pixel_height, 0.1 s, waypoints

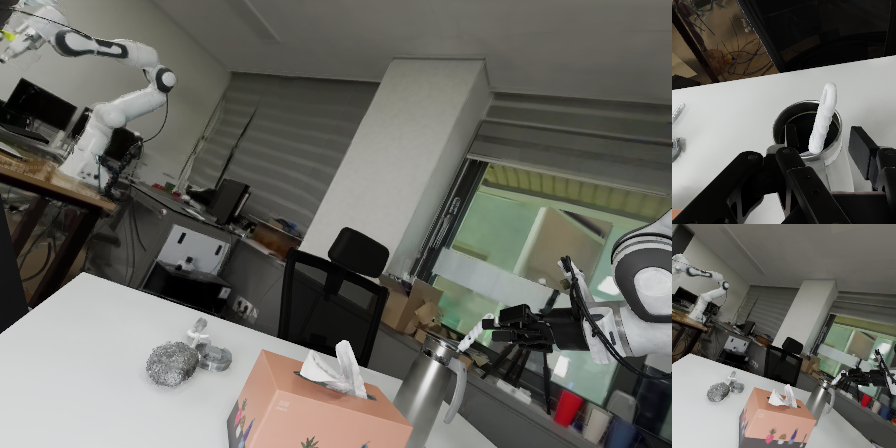R 364 1 709, -56 46 68, 83 29 49, 40. Camera 308, -4 -8 100, 90 -44 0

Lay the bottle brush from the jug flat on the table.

R483331296501499498501
